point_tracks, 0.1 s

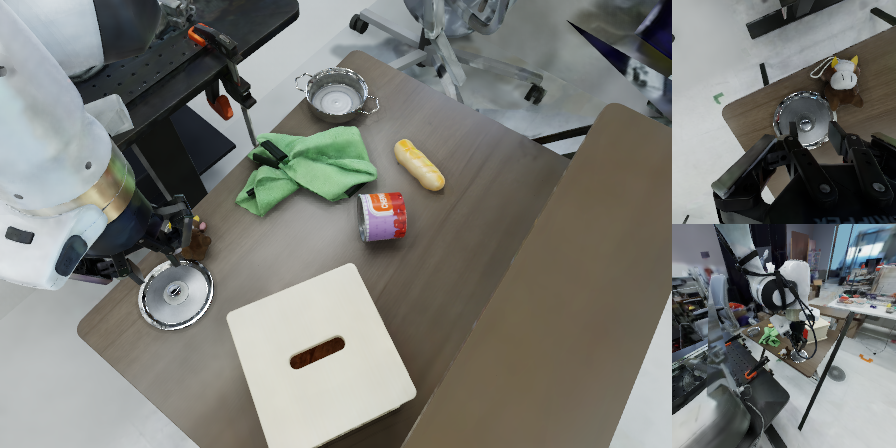R -218 49 517, -2 45 89, 86 -44 24, 41. Camera 554, 1 -44 -90
0: (109.7, 218.8, 0.410)
1: (129.6, 276.8, 0.509)
2: (179.0, 253.1, 0.524)

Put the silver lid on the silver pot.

0: (123.5, 240.7, 0.427)
1: (141.8, 293.1, 0.527)
2: (189.3, 268.9, 0.541)
